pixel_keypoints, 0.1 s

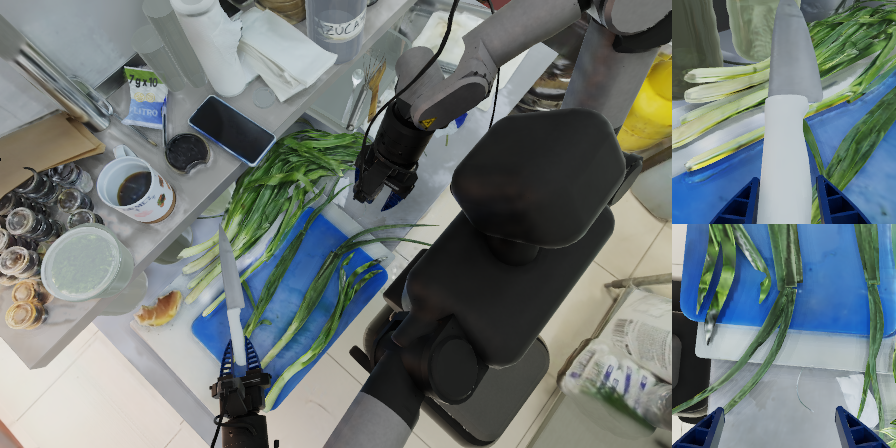R 79 -57 824, -22 53 82, -81 -57 16, 59. L -215 267 856, -19 -83 52, 98 -21 2, 30. Camera 1019, 0 -26 -97

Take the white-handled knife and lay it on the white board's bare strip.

R555404500553477499521444501 L415841474407750482399755481
